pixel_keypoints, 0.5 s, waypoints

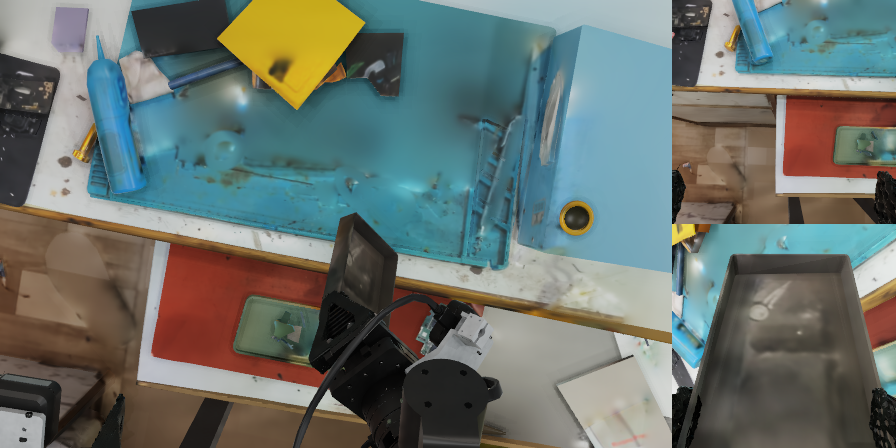R 21 94 681, -30 -56 77, 55 56 62, 84. L -217 138 575, 9 -60 79, 98 17 2, 94. Camera 852, -2 14 -99

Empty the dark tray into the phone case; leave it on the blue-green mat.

R548658555539454538617525481 L152912500
